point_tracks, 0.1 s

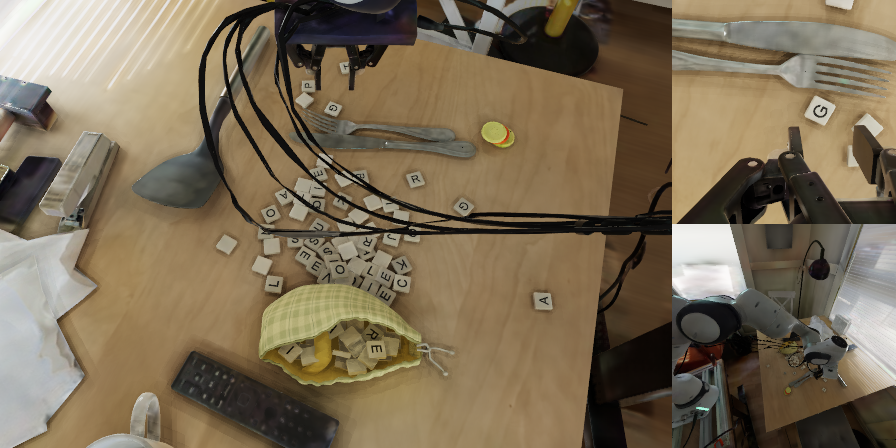R -1 -191 640, -1 45 89, -100 1 -2, 39. Camera 539, -1 -45 -89
0: (335.9, 0.8, 0.533)
1: (357.6, 79.2, 0.640)
2: (312.7, 79.5, 0.640)

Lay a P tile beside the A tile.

0: (311.3, -0.3, 0.562)
1: (337.1, 74.3, 0.669)
2: (294.0, 75.5, 0.668)
